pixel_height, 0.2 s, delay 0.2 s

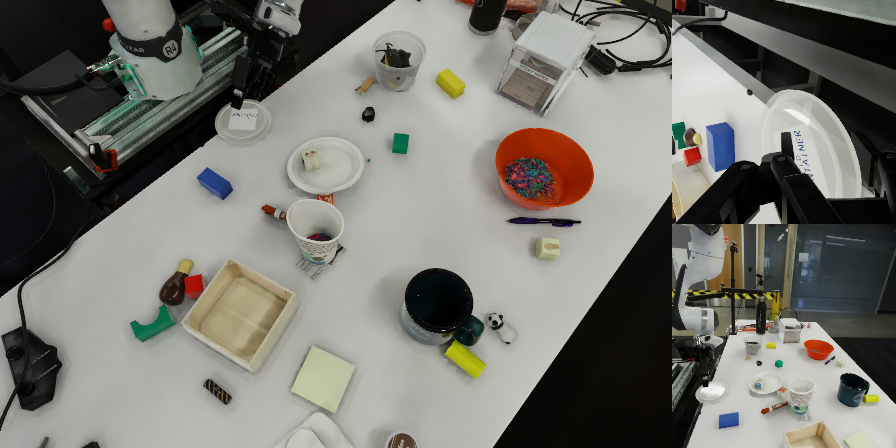R -207 753 689, -40 59 -70, 28 81 51, 46. Camera 764, -1 88 47, 100 1 0

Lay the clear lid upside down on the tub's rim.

R239097041499500500486
